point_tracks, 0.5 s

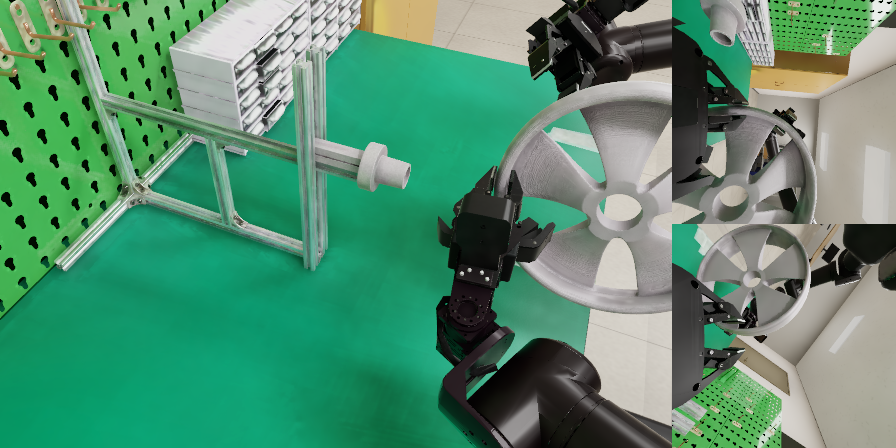R 277 -179 682, -37 59 -72, -72 -67 -18, 39. L 210 -53 687, 34 -77 55, 93 19 -31, 17. Camera 751, 0 -68 -73
0: (563.0, 47.2, 0.768)
1: (571.2, 98.0, 0.687)
2: (540.9, 64.0, 0.677)
10: (484.0, 257.6, 0.622)
11: (516.9, 184.1, 0.682)
12: (487.1, 179.4, 0.693)

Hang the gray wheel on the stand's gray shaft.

0: (558.2, 47.2, 0.766)
1: (567.4, 98.1, 0.685)
2: (536.9, 64.9, 0.675)
10: (483.9, 255.5, 0.623)
11: (510.4, 181.2, 0.685)
12: (494.2, 178.6, 0.691)
